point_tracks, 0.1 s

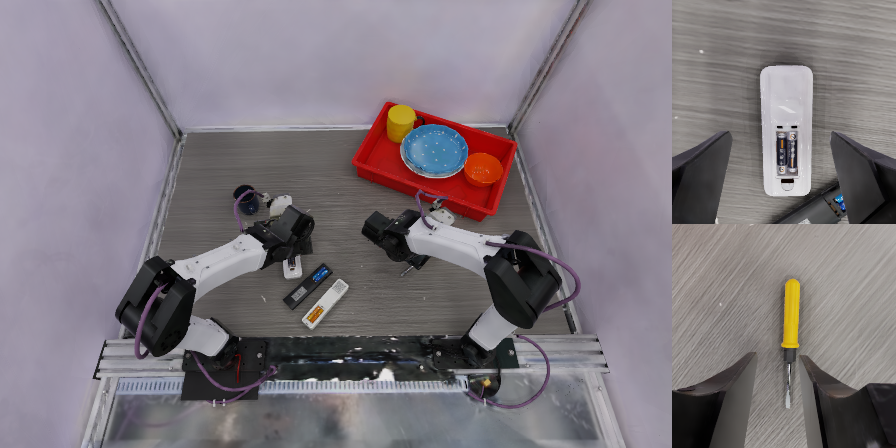R 218 67 966, 55 -7 83, 65 66 -37, 35. L -134 59 997, -9 -15 98, 99 -14 7, 80. Camera 953, -2 -49 -87
0: (400.7, 255.9, 0.866)
1: (411.5, 242.3, 0.977)
2: (426.8, 256.6, 0.956)
10: (284.4, 256.0, 0.879)
11: (305.0, 243.1, 1.001)
12: (268.0, 248.3, 0.994)

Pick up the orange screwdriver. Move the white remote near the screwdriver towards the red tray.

0: (400.5, 258.3, 0.876)
1: (411.9, 245.5, 0.986)
2: (427.0, 259.9, 0.964)
10: (284.4, 255.7, 0.879)
11: (304.4, 242.3, 1.001)
12: (267.9, 247.6, 0.993)
